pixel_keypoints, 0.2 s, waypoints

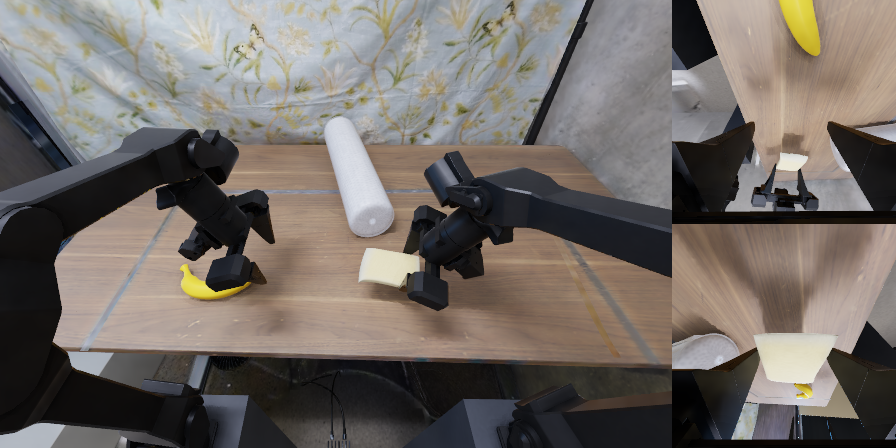R 133 85 536, -37 52 77, -23 75 -61, 73. L -128 63 513, 40 62 68, 2 -74 67, 85. Camera 542, -2 -69 -72

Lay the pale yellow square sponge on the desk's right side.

R635526498596541502583594515 L346489517403521508388588514
